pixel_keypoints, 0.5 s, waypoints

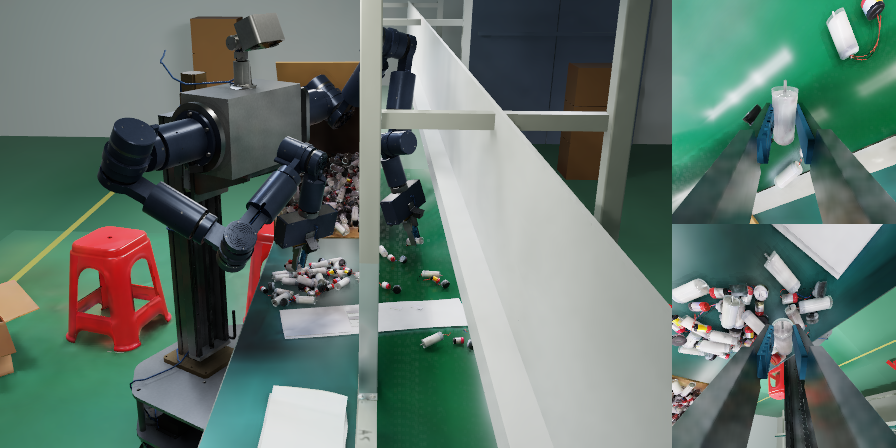R -98 105 1869, -18 82 54, -78 21 -59, 18. L 235 45 2110, 31 90 31, -58 44 -69, 19. Camera 842, 0 -94 -34

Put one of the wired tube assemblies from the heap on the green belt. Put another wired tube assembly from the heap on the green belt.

R470503500468558499458561501 L574471522584527524588521519
